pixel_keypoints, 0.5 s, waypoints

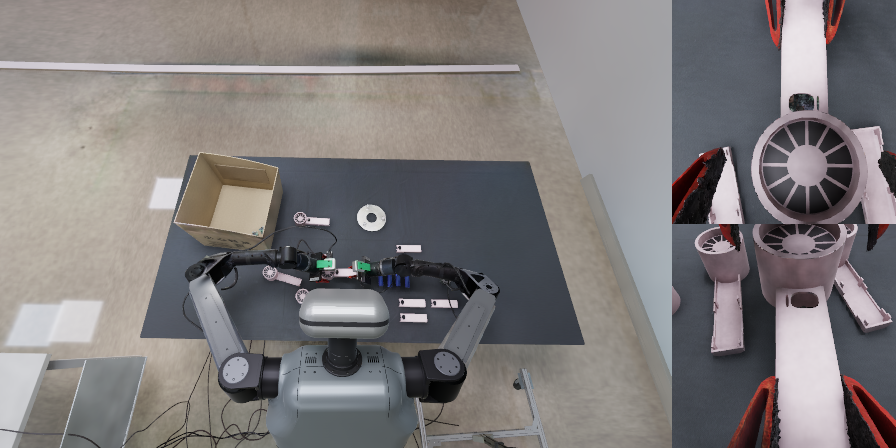R 63 201 1180, -84 20 50, 1 -92 39, 32. L -37 186 1150, 56 31 77, 0 93 -37, 81. Camera 1246, 2 -39 -92

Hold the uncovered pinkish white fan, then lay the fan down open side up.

R542567500515576506515569495 L475564524494590523494558520
